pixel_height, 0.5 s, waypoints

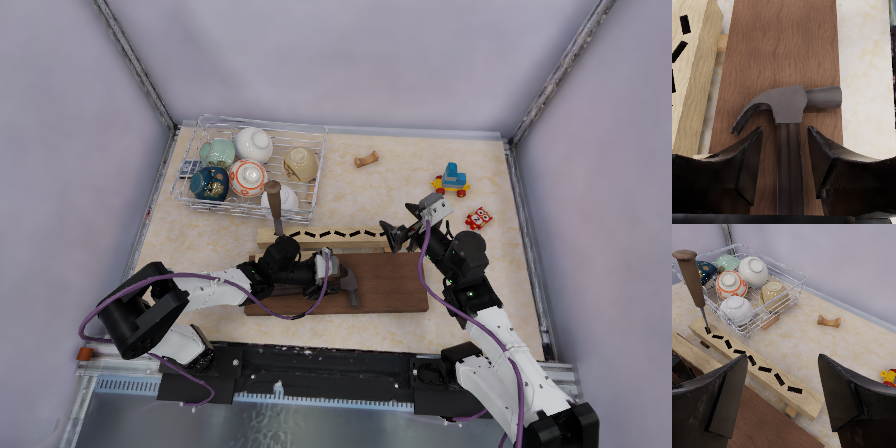R 137 723 393, -58 5 81, 81 -4 58, 71. L -2 911 301, 89 44 8, 8 2 -100, 45. Camera 987, 0 89 46, 100 0 0

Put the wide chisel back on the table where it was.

R397215264500500500499 L331285062496498508501
